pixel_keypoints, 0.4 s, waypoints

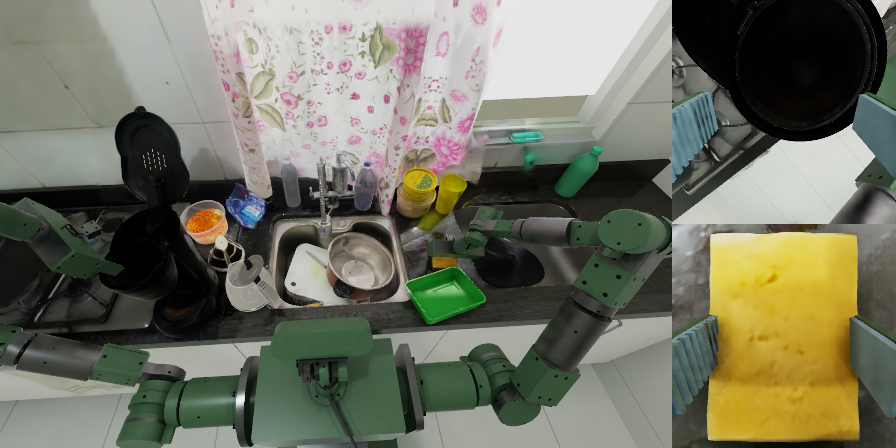R 379 108 1040, 5 24 97, 100 6 -7, 71. L -501 68 633, -2 36 93, 77 60 -22, 86. Camera 1122, -2 -63 -78

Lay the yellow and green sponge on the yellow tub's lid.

R618471458591483458613484470
